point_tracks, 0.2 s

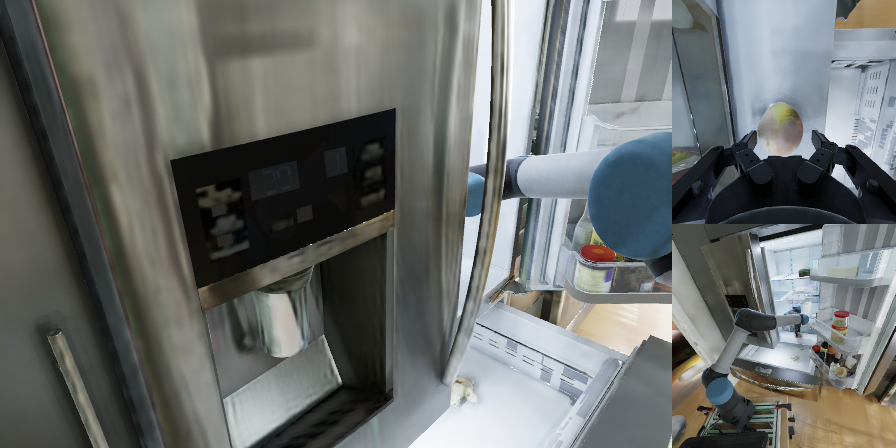R 199 122 1028, 5 90 42, 69 27 -67, 85. Camera 617, -5 -90 -43
0: (426.2, 230.2, 0.977)
1: (405.9, 270.4, 1.063)
2: (444.3, 286.7, 0.993)

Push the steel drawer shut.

0: (426.7, 221.4, 0.968)
1: (406.0, 262.4, 1.054)
2: (445.0, 278.6, 0.984)
